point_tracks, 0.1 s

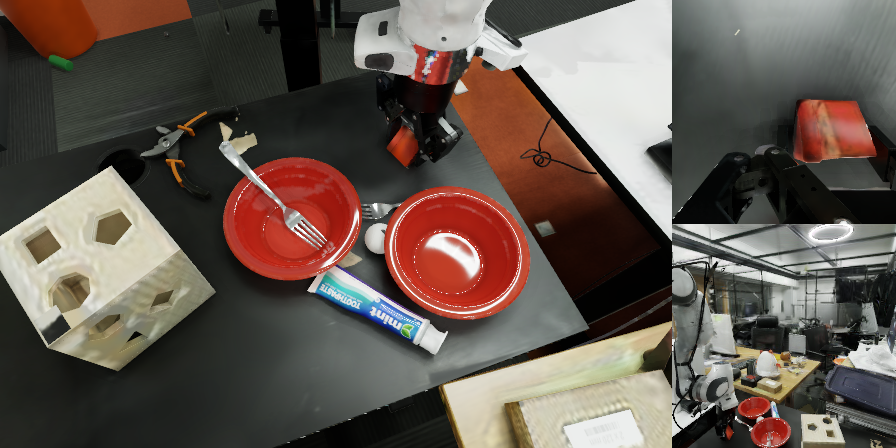R 106 -116 639, -1 43 90, 60 72 -34, 59. Camera 534, -1 -45 -89
0: (422.6, 88.2, 0.531)
1: (390.2, 128.8, 0.653)
2: (425.3, 163.8, 0.626)

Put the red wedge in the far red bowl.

0: (422.5, 88.8, 0.530)
1: (399.8, 139.1, 0.645)
2: (417.2, 155.6, 0.632)
